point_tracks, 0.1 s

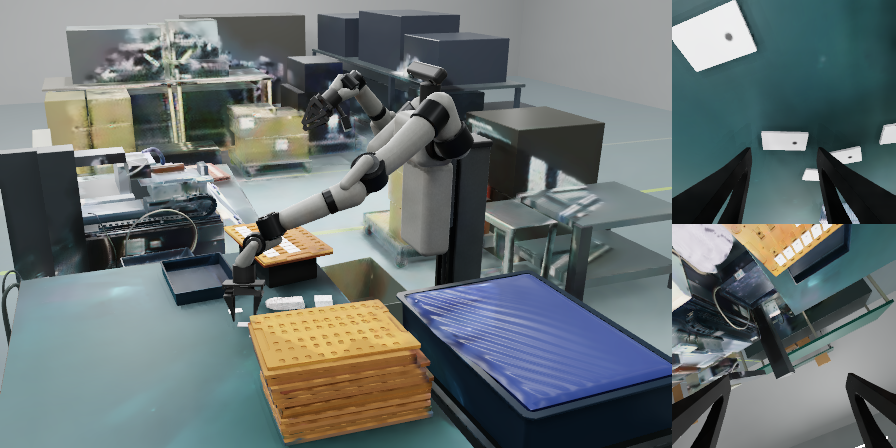R -93 -308 2134, -70 71 -5, 1 -6 -100, 89. L -233 236 1753, 0 99 10, 100 0 1, 49. Camera 846, 0 -94 -34
0: (333.1, 97.4, 2.140)
1: (306.4, 127.9, 2.189)
2: (305.3, 120.8, 2.080)
10: (243.8, 270.3, 1.740)
11: (257.9, 316.9, 1.753)
12: (230.8, 316.8, 1.752)

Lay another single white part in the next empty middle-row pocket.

10: (245.0, 272.7, 1.742)
11: (258.7, 319.4, 1.754)
12: (231.8, 319.1, 1.755)
